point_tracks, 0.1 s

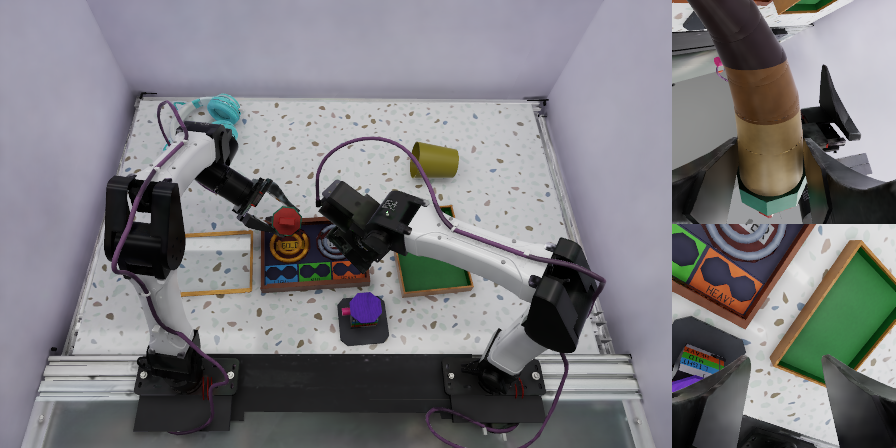R 76 44 907, -6 1 100, 71 -71 5, 61. L -98 -6 902, 78 52 34, 54 -84 5, 49. Camera 964, 1 -48 -88
0: (384.6, 248.7, 0.788)
1: (360.1, 260.7, 0.905)
2: (388.6, 232.0, 0.910)
10: (234.1, 187.3, 0.861)
11: (295.8, 206.2, 0.904)
12: (276.6, 235.6, 0.900)

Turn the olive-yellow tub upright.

0: (383.6, 233.4, 0.811)
1: (372.8, 240.0, 0.935)
2: (397.0, 214.0, 0.924)
10: (234.1, 187.3, 0.862)
11: (289.9, 215.1, 0.903)
12: (282.5, 226.6, 0.901)
